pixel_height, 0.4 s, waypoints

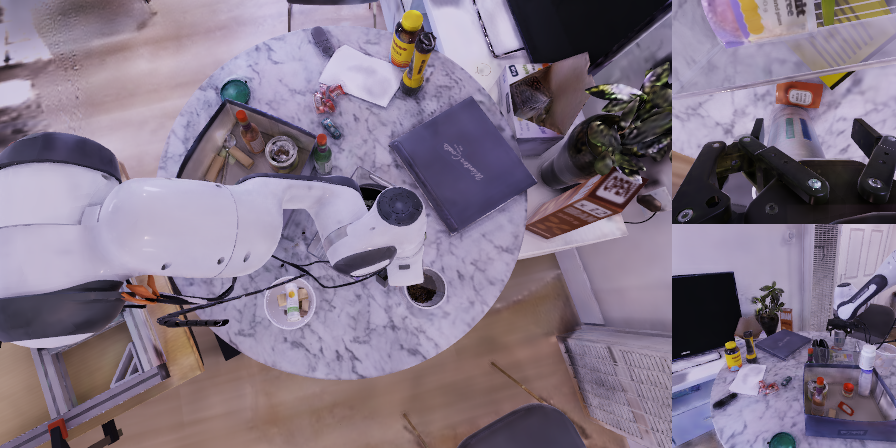R 163 844 90, 19 97 -16, 66 -1 75, 88. Camera 942, 0 98 22, 100 0 0

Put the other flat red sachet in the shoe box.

R400273008502500503499
